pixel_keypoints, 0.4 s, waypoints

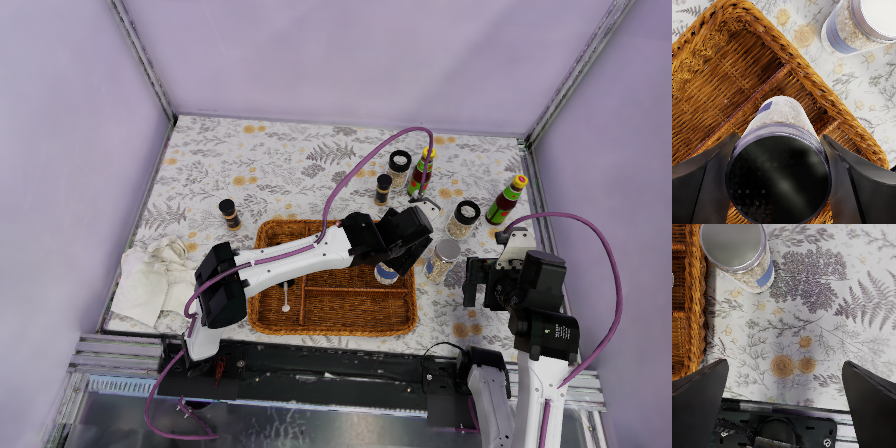R 315 128 837, -3 -27 96, 100 -1 3, 84. L 135 63 907, 41 -2 91, 73 61 -31, 58. Camera 990, 2 -49 -87

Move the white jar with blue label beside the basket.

R676633500623592500675591500 L542558522565557527552542512
